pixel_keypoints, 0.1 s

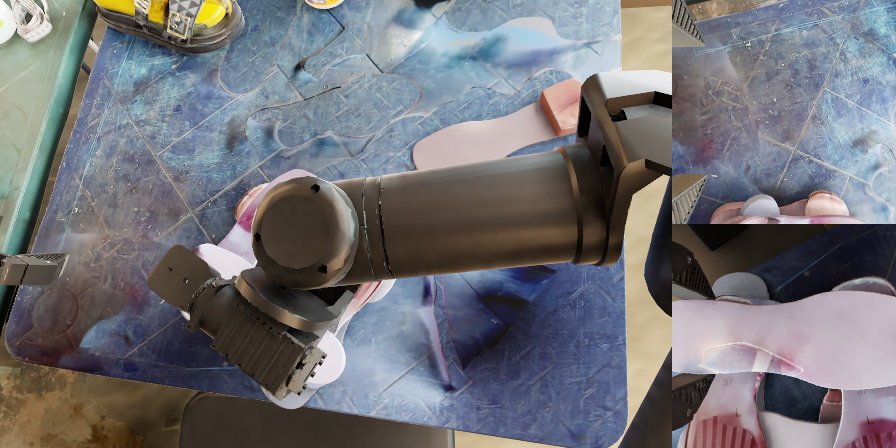R -33 156 617, 11 34 94, 56 -80 22, 67. L -374 25 635, 27 3 96, 88 40 -26, 108. Camera 703, -14 -31 -94

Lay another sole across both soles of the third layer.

R453670509461710515482664500 L126530500
